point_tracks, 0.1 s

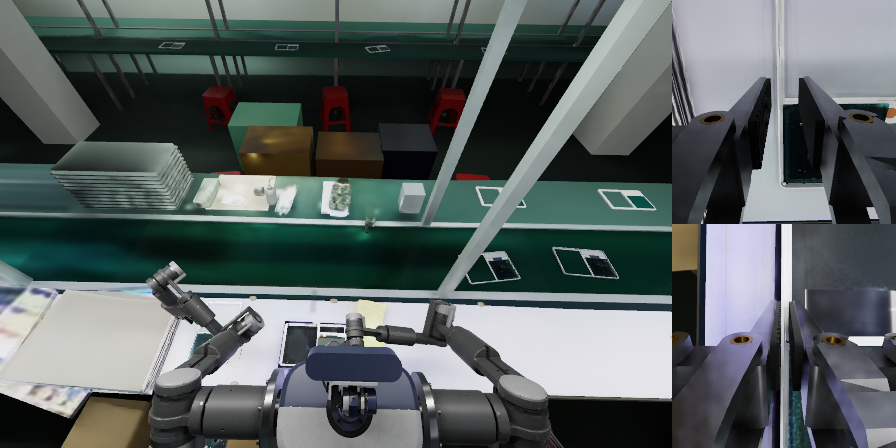R -93 563 1107, -46 55 69, 3 -77 64, 5. L -608 415 1190, 0 63 78, 100 1 -1, 19. Camera 1263, 1 -63 -77
0: (325.8, 358.9, 1.023)
1: (312.4, 368.8, 1.099)
2: (313.0, 361.9, 1.115)
10: (181.9, 310.1, 1.096)
11: (198.5, 321.0, 1.189)
12: (189.6, 320.8, 1.190)

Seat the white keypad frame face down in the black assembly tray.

0: (325.7, 359.0, 1.025)
1: (312.5, 368.1, 1.102)
2: (313.0, 362.6, 1.115)
10: (182.7, 310.9, 1.098)
11: (199.2, 321.7, 1.192)
12: (189.7, 321.5, 1.192)
